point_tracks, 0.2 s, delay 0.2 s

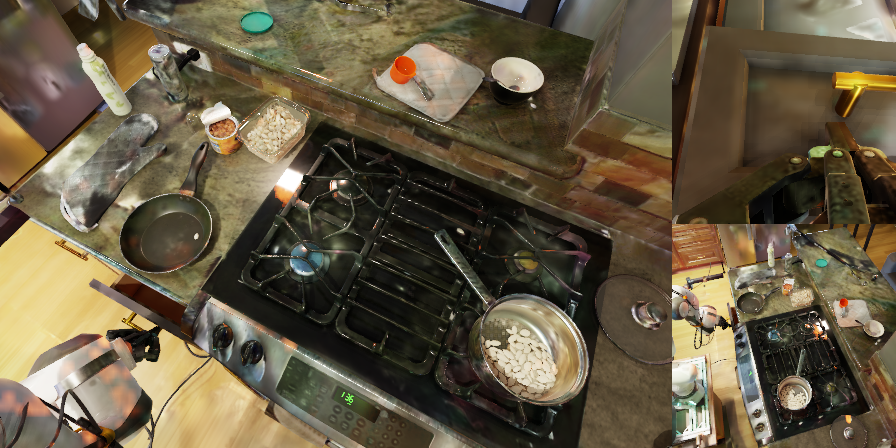R -422 252 847, 15 -10 98, -94 -31 12, 0. Camera 987, 3 -47 -88
0: (116.0, 355.8, 0.729)
1: (158.5, 333.9, 0.845)
2: (150.7, 330.8, 0.848)

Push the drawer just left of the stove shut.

0: (132.5, 327.5, 0.754)
1: (174.9, 309.2, 0.868)
2: (167.7, 305.6, 0.871)
